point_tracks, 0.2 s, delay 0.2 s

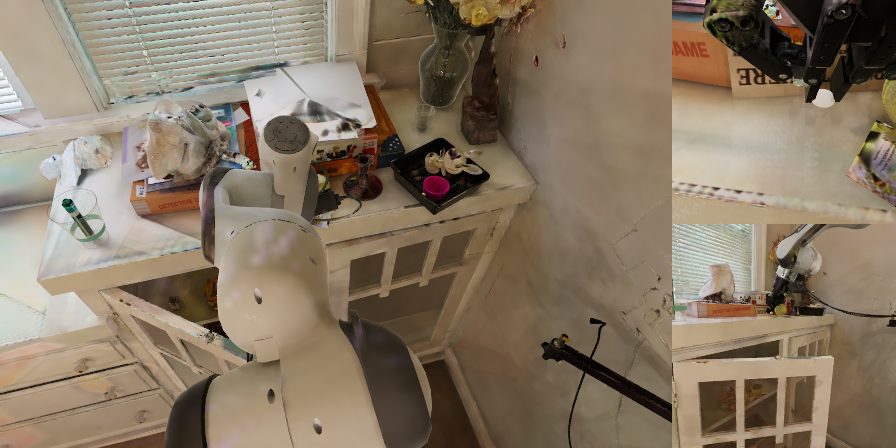R -122 -68 977, -14 19 97, 93 -32 20, 18. Camera 747, 0 -63 -78
0: (283.5, 178.8, 0.860)
1: (274.3, 196.7, 0.973)
2: (290.2, 191.6, 0.980)

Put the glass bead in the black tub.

0: (312.8, 152.2, 0.795)
1: (305.1, 173.2, 0.911)
2: (314.3, 171.4, 0.913)
